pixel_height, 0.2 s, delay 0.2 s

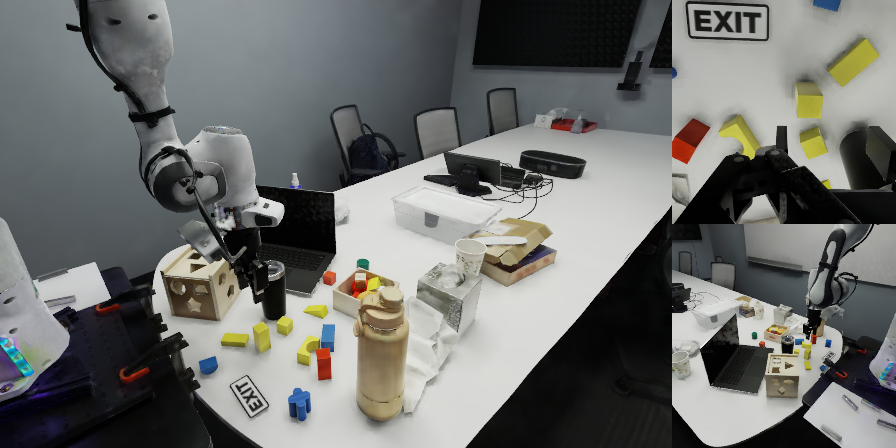R -190 465 633, 2 100 0, -65 1 76, 61. Camera 629, -1 44 90, 100 2 0

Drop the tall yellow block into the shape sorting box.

R258307119499501502499
